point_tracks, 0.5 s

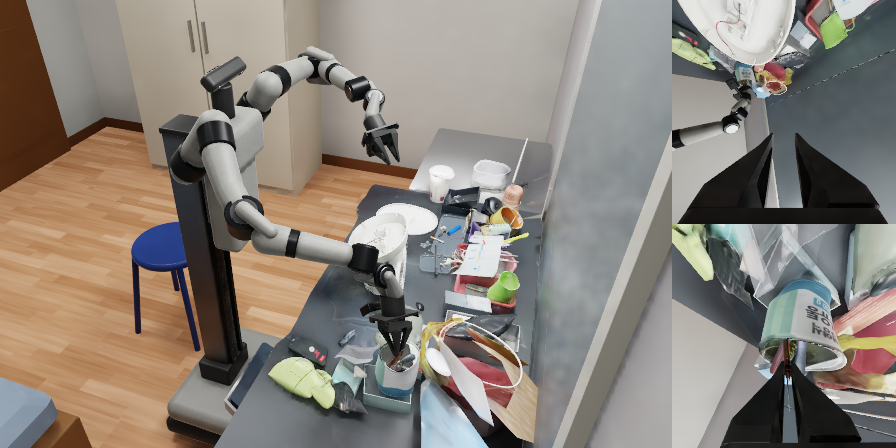R 143 298 1279, 10 99 8, 83 -13 54, 8. L 156 -177 1497, 40 87 -30, 91 -34 23, 26. Camera 1123, 0 -83 -56
0: (392.4, 301.1, 1.269)
1: (392.7, 352.9, 1.271)
2: (401.8, 349.9, 1.286)
10: (374.5, 123.9, 1.533)
11: (400.2, 157.0, 1.502)
12: (385.3, 162.2, 1.492)

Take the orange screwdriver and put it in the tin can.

0: (391.6, 305.5, 1.281)
1: (390.3, 357.4, 1.280)
2: (403.4, 352.9, 1.301)
10: (374.5, 124.0, 1.533)
11: (400.4, 156.9, 1.502)
12: (385.1, 162.3, 1.492)
